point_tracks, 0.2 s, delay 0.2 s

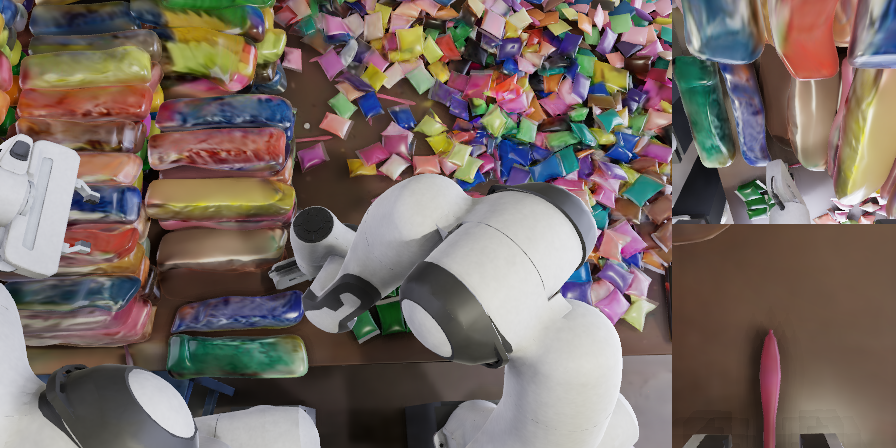R -35 106 1078, 1 37 93, 94 -33 12, 28. L -393 -4 771, 56 29 77, -1 -93 36, 69. Camera 1066, -2 -37 -93
0: (317.7, 255.0, 0.967)
1: (309.9, 275.8, 1.075)
2: (330.4, 268.4, 1.081)
10: (3.9, 195.9, 0.678)
11: (91.5, 196.1, 0.787)
12: (81.6, 248.5, 0.755)

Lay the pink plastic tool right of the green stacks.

0: (317.7, 256.5, 0.979)
1: (310.3, 276.8, 1.088)
2: (330.2, 269.5, 1.093)
10: (3.7, 196.1, 0.678)
11: (91.4, 196.0, 0.787)
12: (81.4, 248.8, 0.755)
